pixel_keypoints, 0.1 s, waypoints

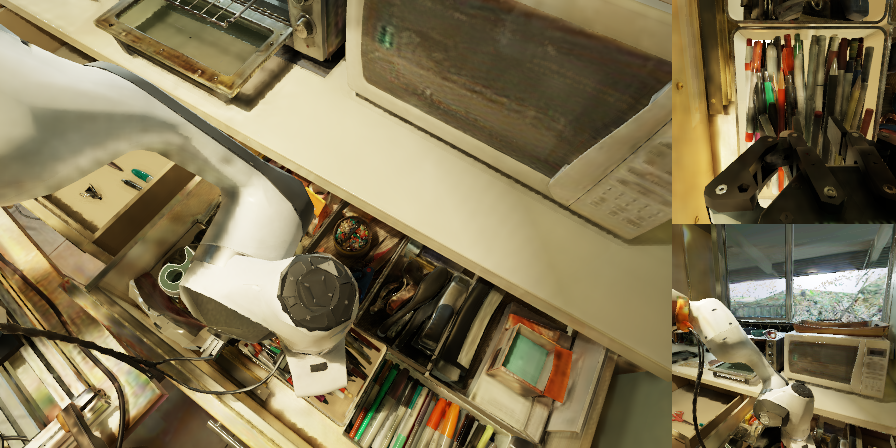R -55 191 626, -12 39 91, 55 -74 39, 32. Camera 757, 0 -45 -89

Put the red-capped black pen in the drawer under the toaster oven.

R476653525464682524480648519
